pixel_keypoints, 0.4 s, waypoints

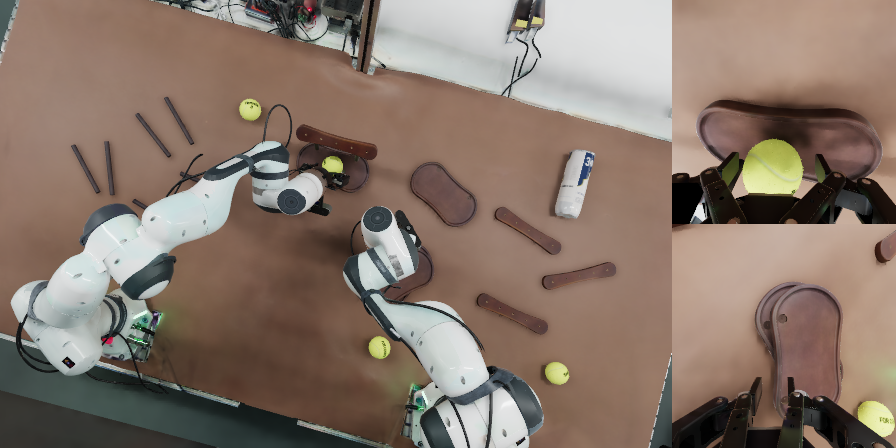R 149 106 1340, 15 33 93, 45 81 -36, 30. L -19 -177 1407, 28 -35 90, -94 -29 18, 85. Camera 1436, 1 -6 -100

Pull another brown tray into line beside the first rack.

R550540529547543527557566526 L449439440452429447472429450
